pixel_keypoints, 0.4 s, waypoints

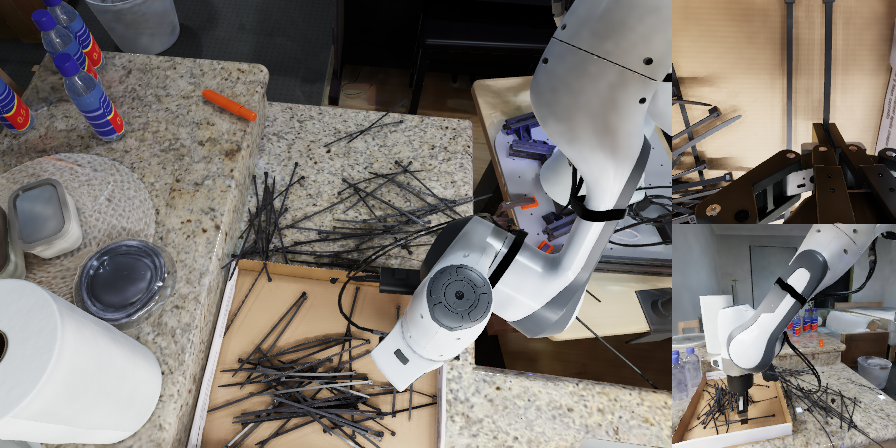R 132 230 789, 2 45 89, 100 8 -6, 4. Camera 841, -1 -45 -89

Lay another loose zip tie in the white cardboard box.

R585681514569702512580704512
